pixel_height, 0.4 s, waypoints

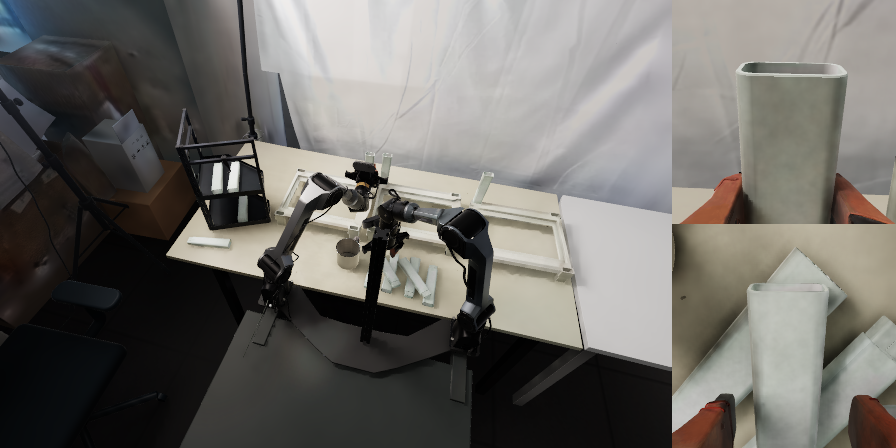R 164 982 717, 2 100 -2, 93 -1 37, 53. L 130 902 1093, 24 3 97, 97 0 -24, 34. Camera 1048, 0 75 66, 100 0 0

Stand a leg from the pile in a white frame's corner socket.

R383261034501500501460 L367173117492500504466
